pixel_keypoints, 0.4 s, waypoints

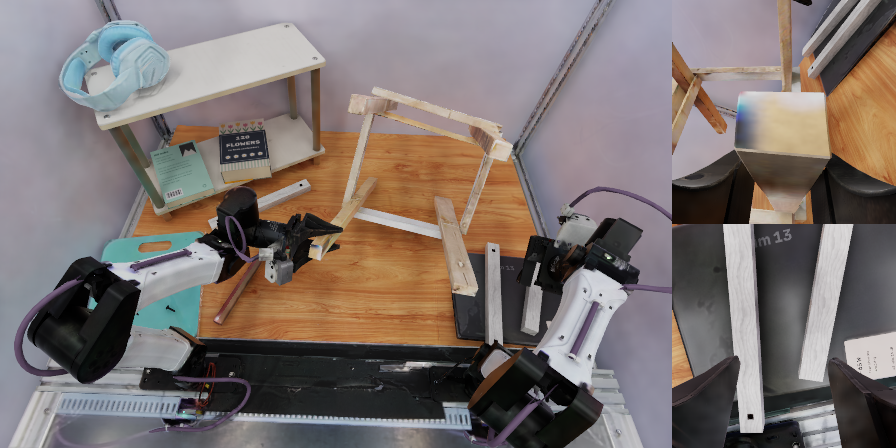R 430 121 780, 13 3 99, 96 24 -13, 69. L -3 31 736, 98 19 -6, -15 89 43, 30. Camera 846, 3 -57 -82

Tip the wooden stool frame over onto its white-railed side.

R729597500682578499721592501 L448498566502519557502507574
